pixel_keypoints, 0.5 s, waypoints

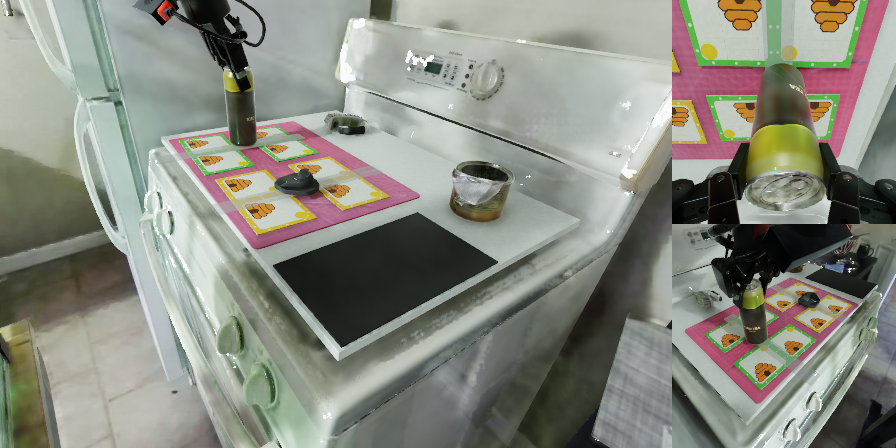R -187 -272 716, 24 70 67, -55 -47 69, 57. Camera 348, 4 -84 -54

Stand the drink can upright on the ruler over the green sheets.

R374189493414299475393282507
